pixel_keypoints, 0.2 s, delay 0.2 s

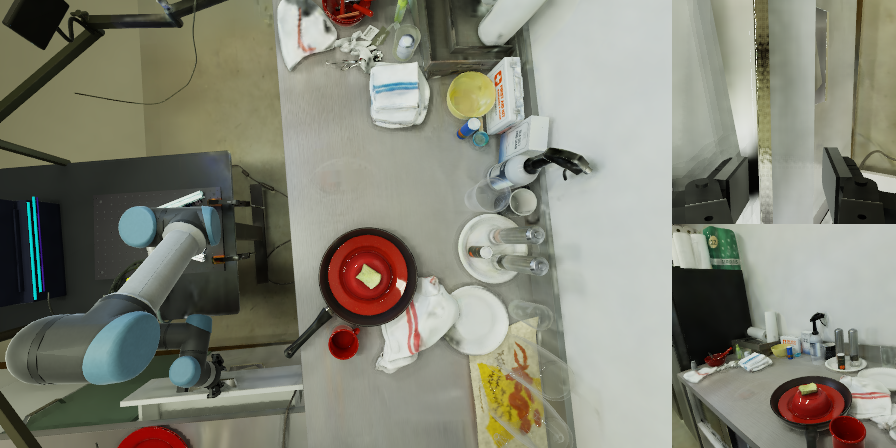R -403 539 1097, 4 48 88, -7 -87 48, 35. Camera 1046, 0 -6 -100

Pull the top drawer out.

R373713499386727503388706498
